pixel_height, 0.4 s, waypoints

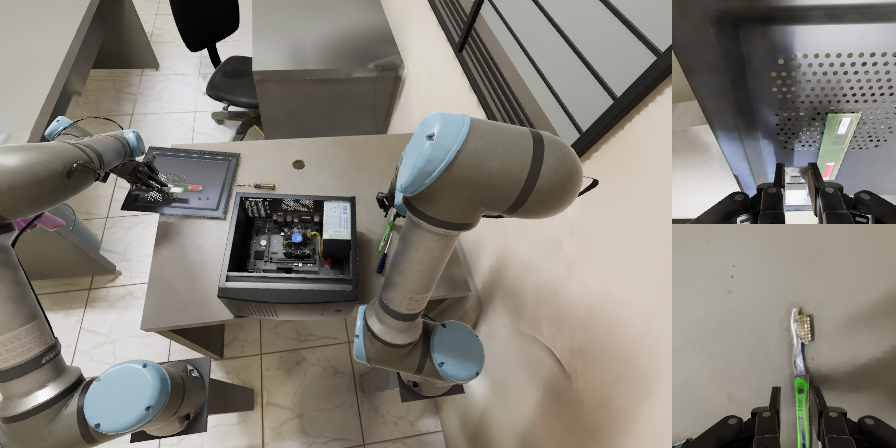R 250 928 572, 0 100 0, 91 0 -41, 27. L -539 925 649, 57 82 -2, 5 0 100, 21. Camera 980, 6 87 50, 100 -6 0

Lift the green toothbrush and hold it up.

R393218049500495500499 L162188055500500500479
